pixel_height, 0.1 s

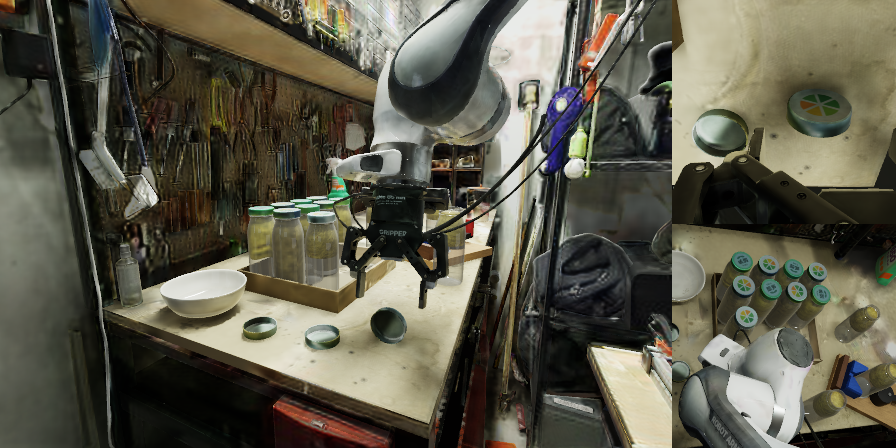R 73 201 443, -10 97 -21, 89 -1 -45, 88. Camera 262, 0 19 98, 100 1 0

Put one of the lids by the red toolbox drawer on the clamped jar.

R389304056478501512501
